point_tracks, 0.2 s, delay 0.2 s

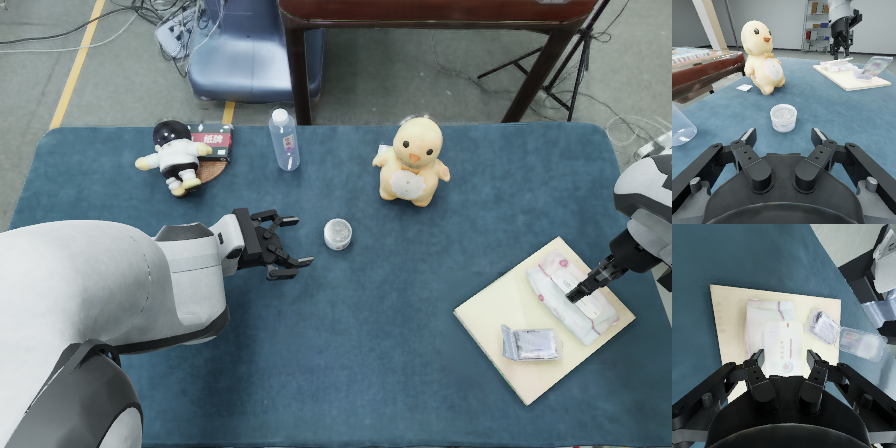R 485 131 802, -35 66 67, -76 22 -61, 66. L -70 34 842, 82 -11 56, 37 86 -37, 85. Camera 851, 0 -39 -92
0: (632.2, 253.2, 0.721)
1: (589.7, 283.3, 0.828)
2: (572.5, 297.3, 0.776)
10: (247.7, 248.6, 0.774)
11: (310.7, 263.0, 0.823)
12: (293.8, 219.0, 0.861)

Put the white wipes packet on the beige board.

0: (623.2, 259.5, 0.709)
1: (592.7, 280.6, 0.826)
2: (563.7, 303.1, 0.779)
